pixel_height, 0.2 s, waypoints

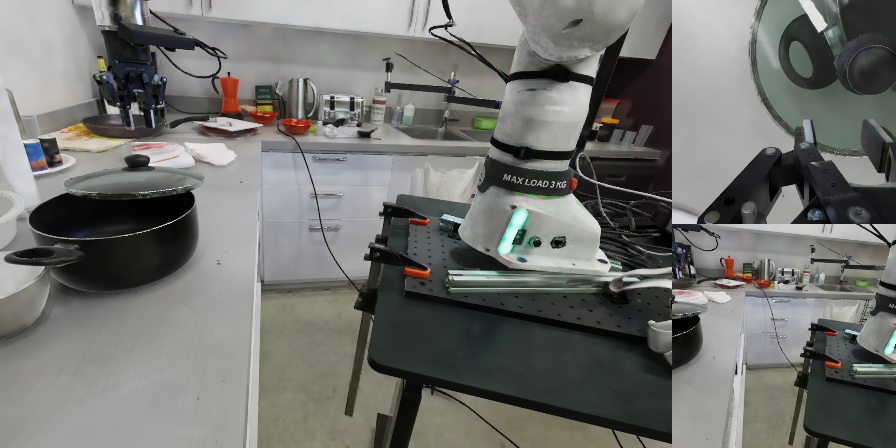R -391 148 705, 1 100 -4, -47 -3 -88, 40. Camera 359, 3 44 90, 100 -7 0

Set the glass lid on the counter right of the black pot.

R137128209493499498541
